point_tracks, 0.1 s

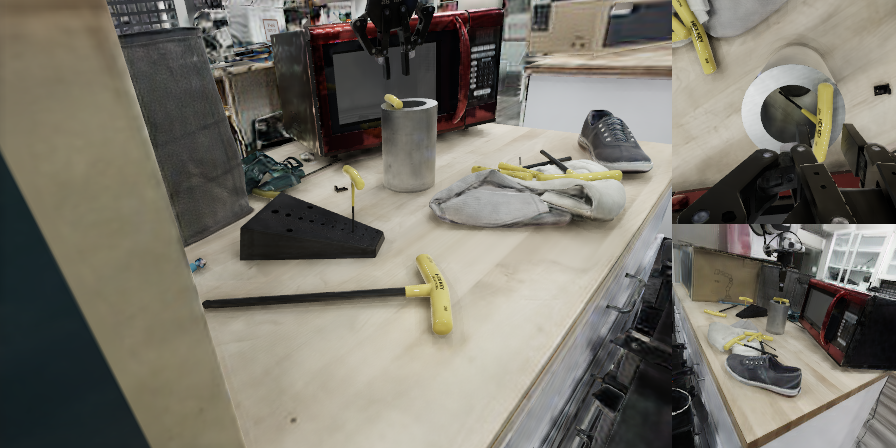R 103 -263 652, 16 84 52, -97 23 -7, 29. Camera 303, -9 -88 -47
0: (390.0, -11.9, 0.589)
1: (410.0, 66.9, 0.653)
2: (382.2, 72.7, 0.650)

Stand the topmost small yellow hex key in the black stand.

0: (372.4, 14.3, 0.613)
1: (401.7, 83.6, 0.675)
2: (377.0, 92.7, 0.675)
